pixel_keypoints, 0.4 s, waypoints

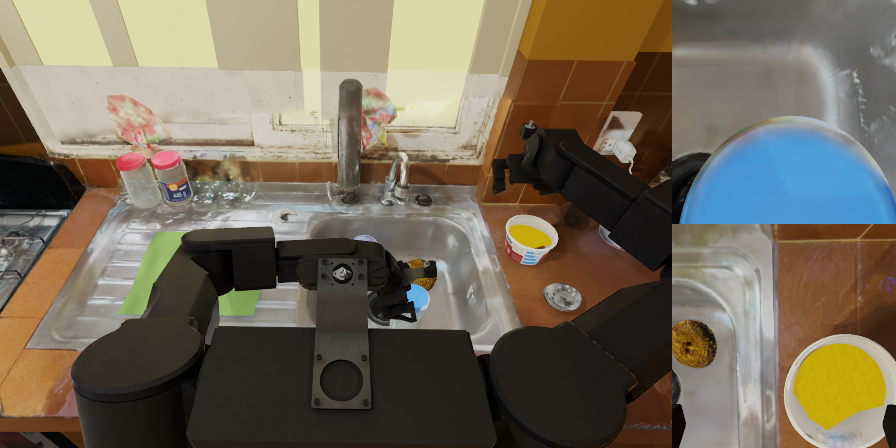R 399 -75 910, 2 41 91, 100 2 -3, 99. L 165 179 925, 56 61 56, -5 70 -72, 70. Camera 907, 1 -72 -69

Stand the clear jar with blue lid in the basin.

R705404500652448500710450500 L549587518576653519573610510
